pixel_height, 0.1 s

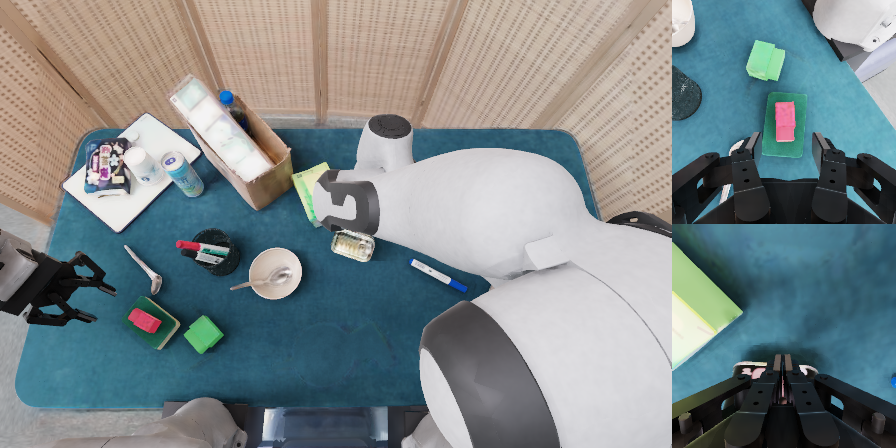R 78 803 305, -5 99 -15, 96 1 -26, 1. L -442 701 105, 40 88 -23, -48 -1 -88, 46. Camera 855, 1 93 36, 100 -2 0

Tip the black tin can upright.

R362217033499499499499 L097303154500500500499
